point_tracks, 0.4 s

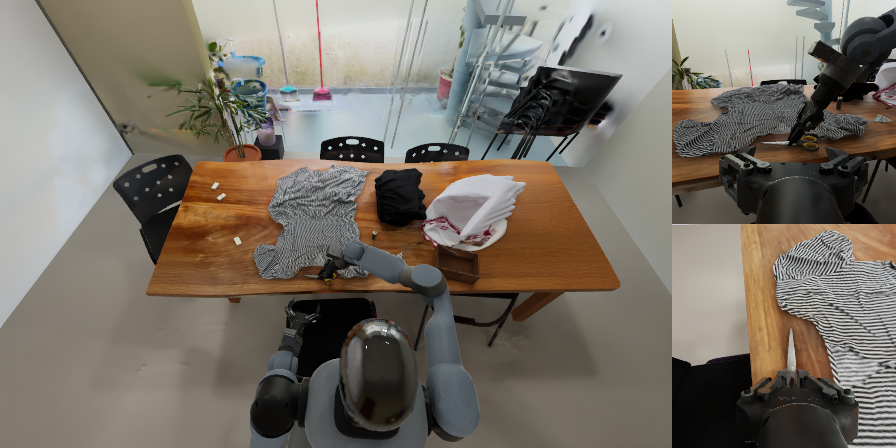R -82 251 1410, -54 47 69, 11 -78 62, 15. L -121 318 1245, 20 -56 80, 98 18 -12, 103. Camera 1274, 2 -62 -78
0: (332.3, 267.3, 1.327)
1: (318.3, 279.9, 1.400)
2: (319.3, 273.3, 1.421)
10: (298.7, 323.2, 1.149)
11: (321.5, 302.7, 1.238)
12: (293.3, 296.4, 1.253)

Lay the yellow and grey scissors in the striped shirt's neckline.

0: (332.1, 267.6, 1.327)
1: (317.8, 282.0, 1.393)
2: (319.4, 271.9, 1.427)
